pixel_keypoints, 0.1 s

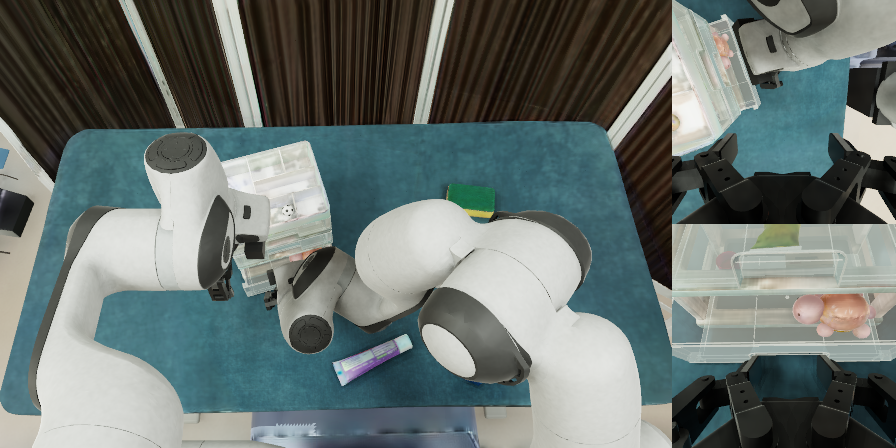R -91 134 1177, -15 -13 98, 96 -27 11, 55. L -178 73 896, 1 48 88, 1 88 -48, 85. Camera 1129, -2 -46 -89

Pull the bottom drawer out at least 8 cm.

R470645478446625480483610480
